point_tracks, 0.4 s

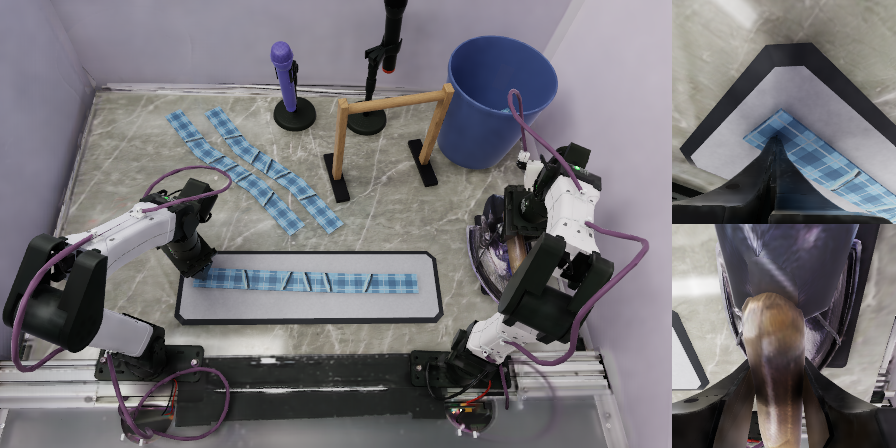R 372 22 1012, -8 21 97, 99 8 7, 37. L -290 105 1019, -18 39 91, 73 -57 39, 0. Camera 980, 6 -49 -87
0: (541.1, 222.5, 0.895)
1: (499.6, 233.5, 1.010)
2: (525.6, 235.6, 1.014)
10: (194.6, 254.8, 0.910)
11: (203.5, 270.5, 1.023)
12: (195.6, 276.2, 1.015)

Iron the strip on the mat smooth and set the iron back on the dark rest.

0: (546.1, 213.0, 0.874)
1: (512.7, 222.1, 0.992)
2: (522.2, 222.8, 0.993)
10: (194.8, 256.6, 0.916)
11: (204.1, 271.4, 1.029)
12: (196.3, 277.1, 1.021)
